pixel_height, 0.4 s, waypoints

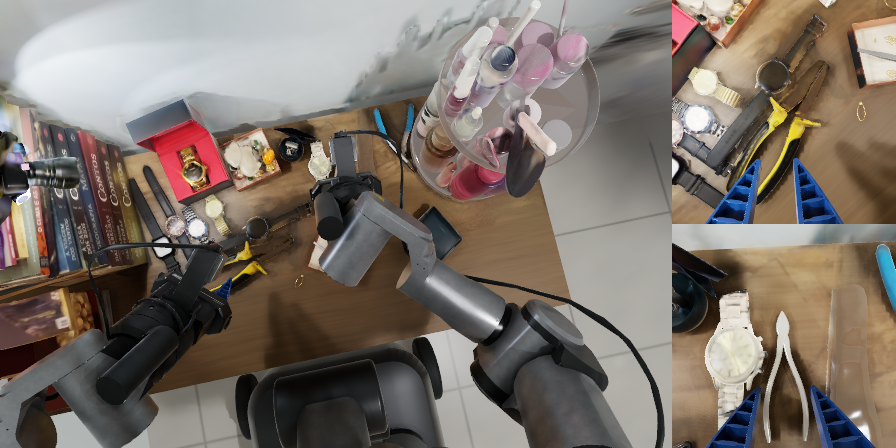R 13 847 183, -9 87 49, 98 0 18, 38. L -195 749 -7, 23 87 44, 88 0 -47, 25. Camera 862, 0 99 12, 100 0 0

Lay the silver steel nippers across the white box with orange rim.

R342180013501499500462 L219280113500500500499
